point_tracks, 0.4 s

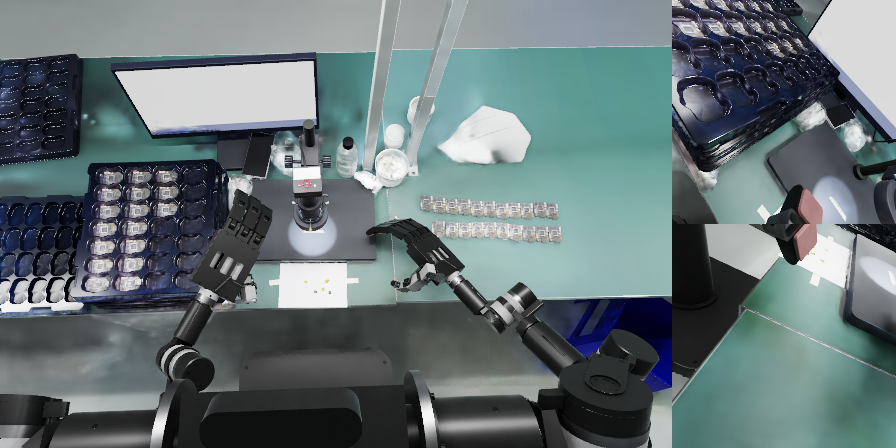R 169 144 1443, -100 2 -5, -5 -39 92, 117, tips -37 85 167, 68 209 226, 64 237 201, 65 255 168. L -241 80 1251, 66 0 75, 32 90 -29, 118, tips -31 -92 165, 54 -217 211, 51 -244 186, 49 -262 153. Camera 1466, 1 -34 -94
0: (435.0, 272.4, 1.448)
1: (398.1, 285.3, 1.380)
2: (390.6, 262.4, 1.506)
3: (-0.037, 0.085, 0.167)
4: (0.068, 0.209, 0.226)
5: (0.064, 0.237, 0.201)
6: (0.065, 0.255, 0.168)
10: (199.0, 258.1, 1.161)
11: (247.8, 281.3, 1.231)
12: (233.2, 231.0, 1.270)
13: (-0.031, -0.092, 0.165)
14: (0.054, -0.217, 0.211)
15: (0.051, -0.244, 0.186)
16: (0.049, -0.262, 0.153)

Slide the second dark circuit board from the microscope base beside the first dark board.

0: (435.8, 270.9, 1.452)
1: (399.3, 285.1, 1.383)
2: (391.3, 261.9, 1.509)
5: (0.065, 0.237, 0.201)
6: (0.065, 0.256, 0.168)
10: (199.0, 258.2, 1.161)
11: (247.8, 281.3, 1.231)
12: (233.2, 231.1, 1.270)
